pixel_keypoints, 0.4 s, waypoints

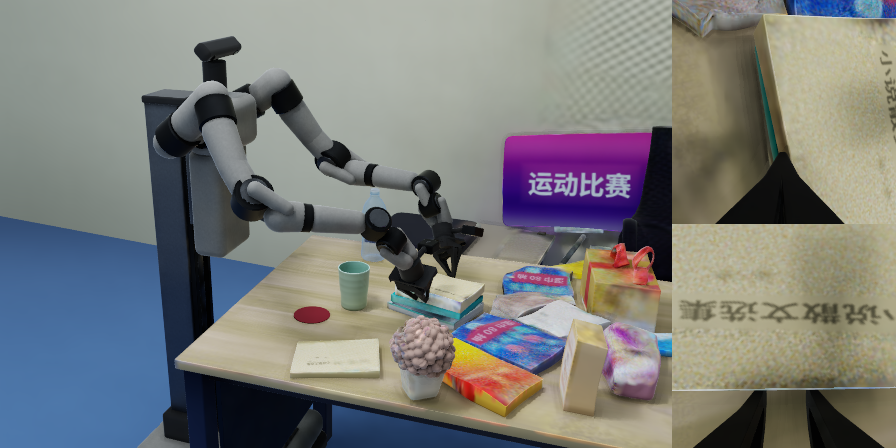R 207 178 1797, 30 70 65, 81 18 -56, 25. L 301 130 1910, 15 94 -31, -68 -13 -72, 0. Camera 847, 0 -94 -34

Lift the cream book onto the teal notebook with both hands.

R576551508581593509594599511 L602517492607580488611582488
